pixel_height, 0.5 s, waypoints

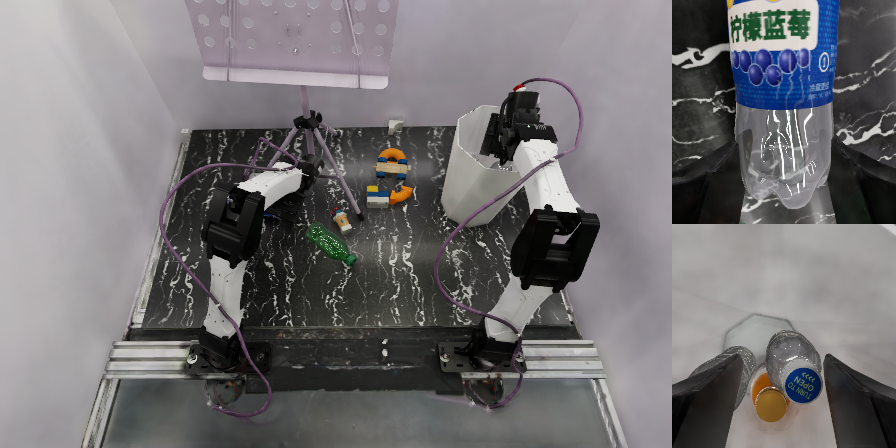R 420 740 653, 32 69 65, 92 -8 -37, 66. L -164 920 601, -50 83 25, 22 -16 96, 57. Camera 950, -2 86 51, 100 2 0

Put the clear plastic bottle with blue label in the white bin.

R500146249496493509501 L288204074508519503458
